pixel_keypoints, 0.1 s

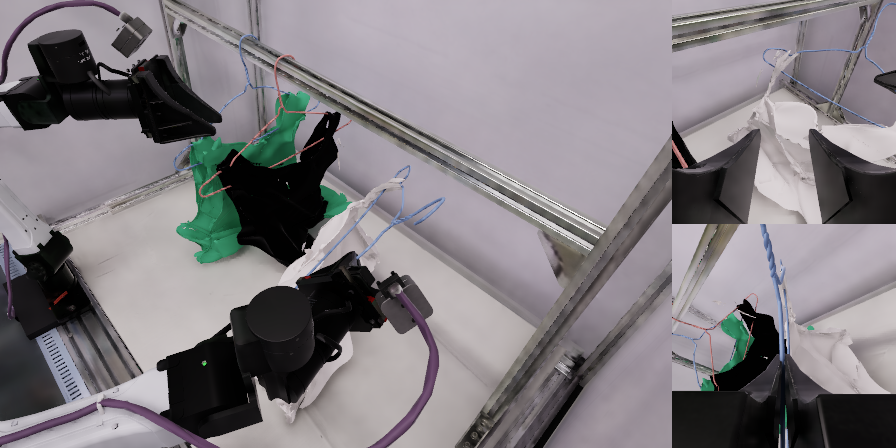R 22 46 560, 54 -60 59, 55 79 29, 4. L -193 -160 656, 100 -3 -3, -1 60 -80, 43. Camera 820, 4 -73 -68

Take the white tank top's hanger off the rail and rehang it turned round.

R433652412473525439485539435 L285334490330363428362337433
